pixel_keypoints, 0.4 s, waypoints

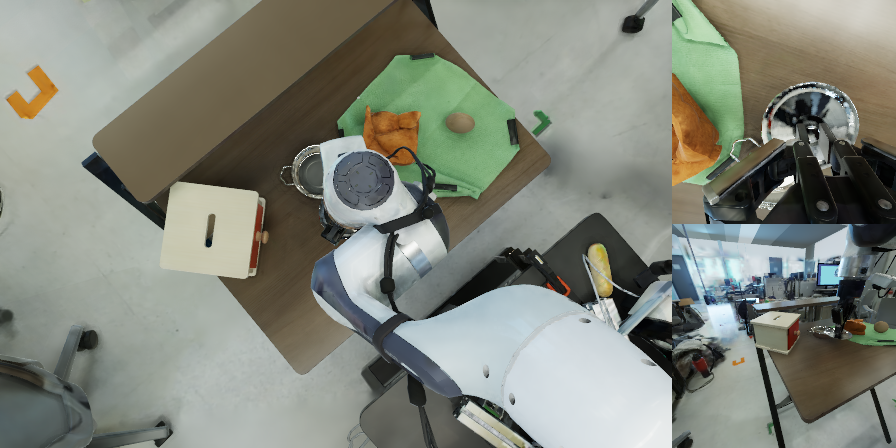R 20 -22 937, -3 8 100, -54 84 -8, 17. Camera 1003, 0 -8 -100

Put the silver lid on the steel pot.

R494421497498432497493446498
